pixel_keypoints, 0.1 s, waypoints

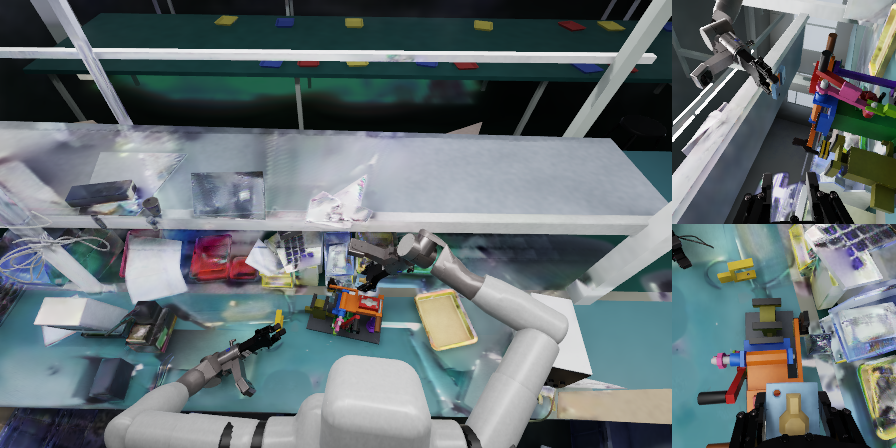R 86 183 1016, -49 45 75, 24 -76 61, 48. L -185 345 1029, 87 -48 4, 33 65 69, 31. Camera 1192, 1 -63 -77

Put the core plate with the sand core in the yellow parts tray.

R583569512558593524558583497 L412685500448663503439651497
